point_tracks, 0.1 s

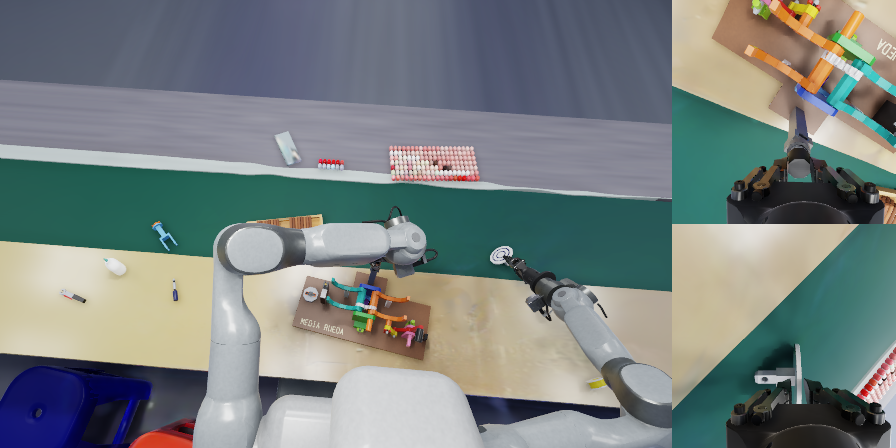R 587 120 1296, -16 -33 93, -65 -67 -35, 17. L 123 111 1115, -7 26 96, -95 28 -15, 26. Camera 1256, 1 -45 -90
0: (528.3, 274.4, 1.185)
1: (508.7, 262.1, 1.303)
2: (503.4, 255.2, 1.290)
10: (385.7, 253.7, 0.999)
11: (370.4, 263.6, 1.111)
12: (384.7, 259.0, 1.118)

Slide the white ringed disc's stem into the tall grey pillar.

0: (527.0, 273.6, 1.189)
1: (507.6, 261.3, 1.307)
2: (502.4, 254.5, 1.294)
10: (385.7, 253.8, 0.999)
11: (374.4, 262.4, 1.113)
12: (380.7, 260.3, 1.116)
